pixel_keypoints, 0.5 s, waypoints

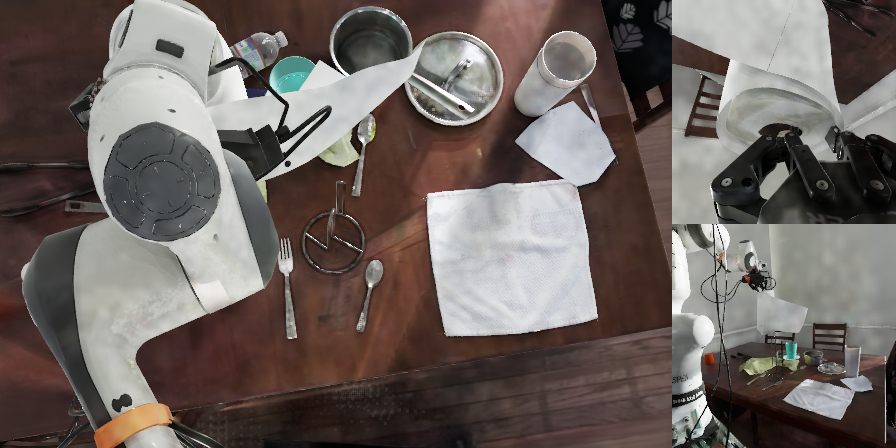R -209 -165 676, -30 -41 86, -87 48 -7, 30. Camera 1195, 0 -17 -99

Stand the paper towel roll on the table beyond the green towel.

R214210710230188681215200685
